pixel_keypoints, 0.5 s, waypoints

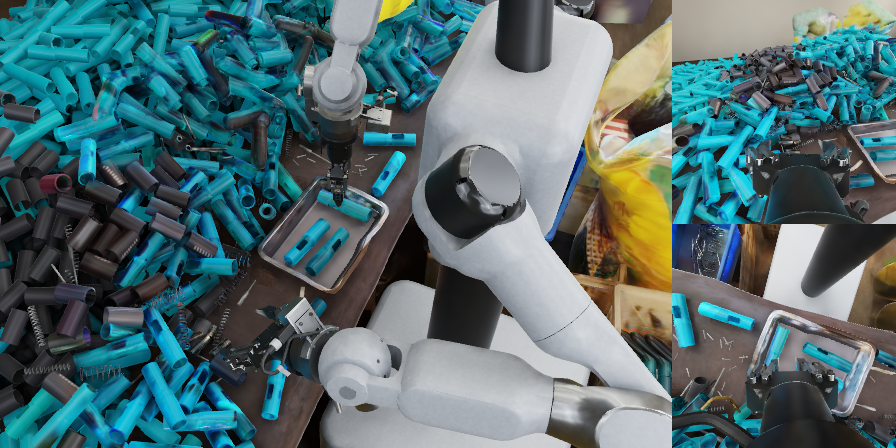R 8 -53 1510, 0 62 78, -13 77 -62, 32. L -157 171 1223, -62 -6 78, 65 -60 47, 88. Camera 1217, 0 -63 -78

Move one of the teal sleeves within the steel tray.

R480422483471467486492501483
